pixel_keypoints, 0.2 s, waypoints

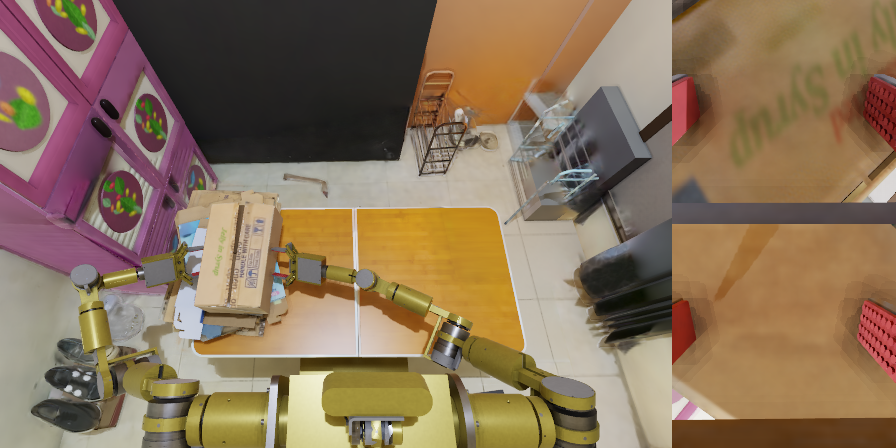R -223 133 1243, -91 -12 39, -3 97 23, 83. L -450 124 1231, 84 -17 52, 0 -95 -31, 83. Camera 1323, -2 -43 -90

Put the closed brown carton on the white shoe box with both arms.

R467565501437538501438575500 L336566501371533501374574501
